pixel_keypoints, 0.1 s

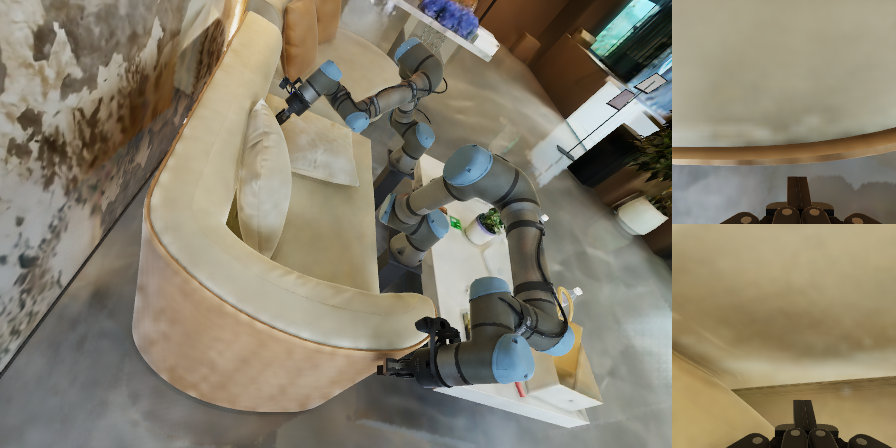R -245 -336 1235, -78 61 18, -12 -42 90, 0. L 106 335 789, -63 34 69, 77 35 53, 0. Camera 1328, 44 -59 -68

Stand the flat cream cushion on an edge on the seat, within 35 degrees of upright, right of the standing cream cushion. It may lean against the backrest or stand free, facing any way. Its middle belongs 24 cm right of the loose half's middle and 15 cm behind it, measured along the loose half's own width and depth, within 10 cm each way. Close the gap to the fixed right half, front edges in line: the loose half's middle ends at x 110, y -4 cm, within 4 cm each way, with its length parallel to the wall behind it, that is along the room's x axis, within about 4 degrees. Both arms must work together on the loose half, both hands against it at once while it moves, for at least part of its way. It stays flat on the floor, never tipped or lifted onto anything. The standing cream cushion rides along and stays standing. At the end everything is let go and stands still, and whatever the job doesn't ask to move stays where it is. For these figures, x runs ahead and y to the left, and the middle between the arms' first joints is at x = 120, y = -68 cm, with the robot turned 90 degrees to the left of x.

R456326500431361496432358504 L588712501548717499544715503
